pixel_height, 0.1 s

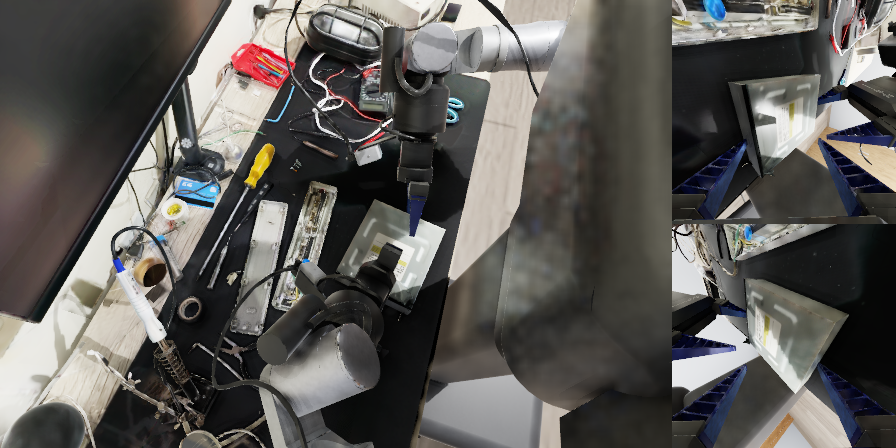R 135 625 294, -9 69 -72, 14 72 68, 103. L 81 625 192, 33 70 63, 33 -71 62, 103. Camera 690, 0 91 42, 100 0 0

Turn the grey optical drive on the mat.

R402222068501494503500 L394277069502495495500
